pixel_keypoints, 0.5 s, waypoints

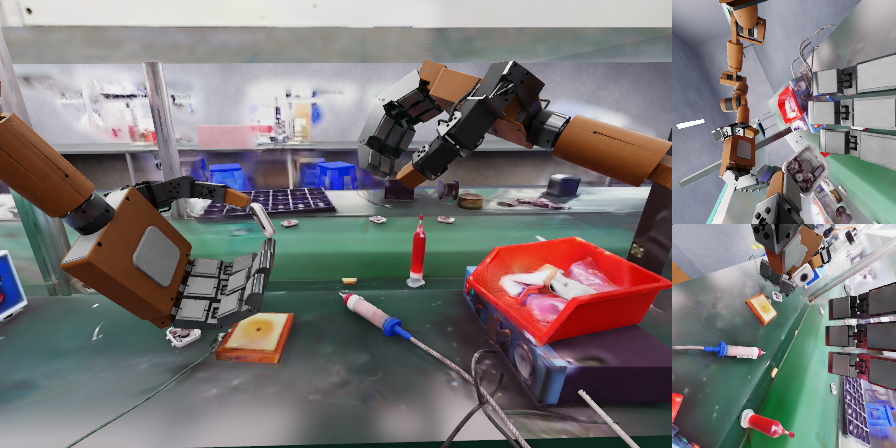R 91 -70 445, -47 88 8, 5 11 -99, 69, tips -133 -46 136, -172 -125 132, -147 -153 129, -123 -179 116. L -119 0 445, 90 -41 -14, 41 91 -5, 45, tips -132 58 131, -148 119 126, -112 136 127, -89 161 116. Base. Camera 364, 0 -94 -35

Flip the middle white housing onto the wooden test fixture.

R607308500557427495572422505t500500500i500500500m500500500r500500500 L342560469424536471406476476t500499501i501499500r500499500 B500500500
